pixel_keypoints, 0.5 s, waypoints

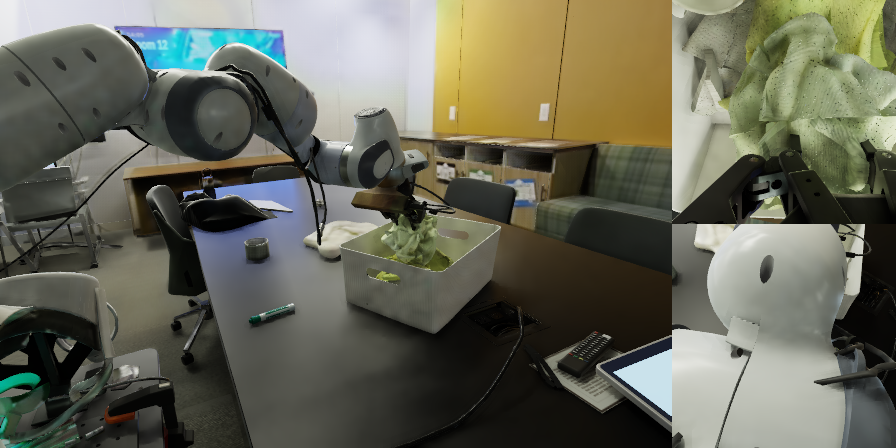R 190 8 1006, 34 72 61, -79 -13 60, 41. Camera 505, -5 -95 -29

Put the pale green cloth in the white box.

R561468518577518526568516507
